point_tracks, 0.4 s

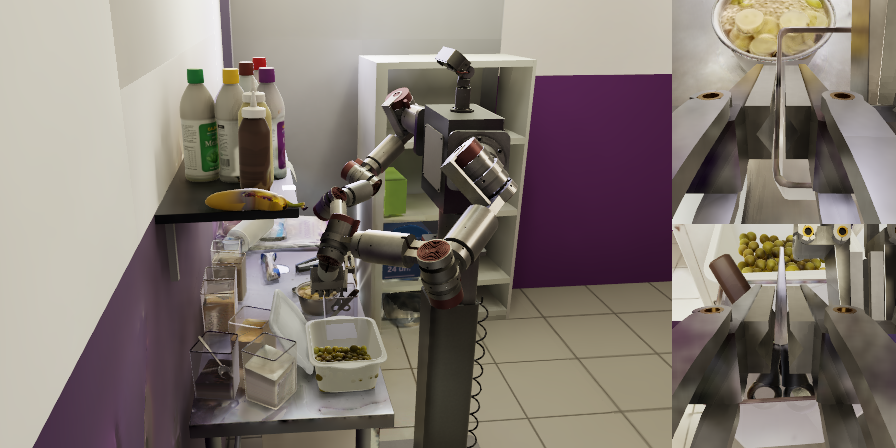R 16 172 1701, 3 75 -66, -100 1 -4, 7. L -34 192 1708, -6 34 94, 99 -6 9, 5. Camera 891, 0 -94 -34
0: (340.1, 252.0, 1.781)
1: (346.4, 285.5, 1.702)
2: (336.8, 285.6, 1.701)
10: (325.9, 281.9, 1.595)
11: (328.3, 292.1, 1.709)
12: (319.6, 292.8, 1.707)

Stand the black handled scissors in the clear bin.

0: (339.7, 259.3, 1.783)
1: (344.5, 294.2, 1.708)
2: (337.4, 294.4, 1.707)
10: (326.7, 282.4, 1.596)
11: (328.4, 292.5, 1.710)
12: (321.3, 293.1, 1.709)
